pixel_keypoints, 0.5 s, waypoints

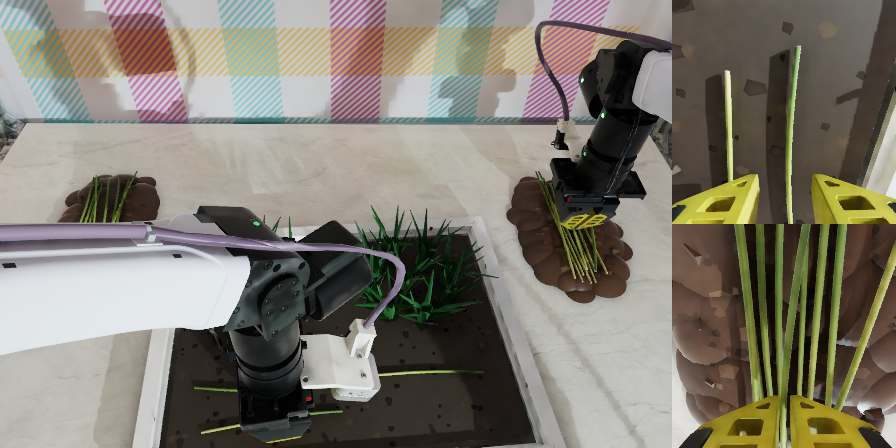R 329 -4 745, 0 65 76, 100 1 -1, 3. L -58 192 565, 2 67 74, 16 73 -67, 27. Camera 585, 0 -68 -73

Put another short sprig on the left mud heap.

R769410504729505501743506502 L426702523438823513435755519
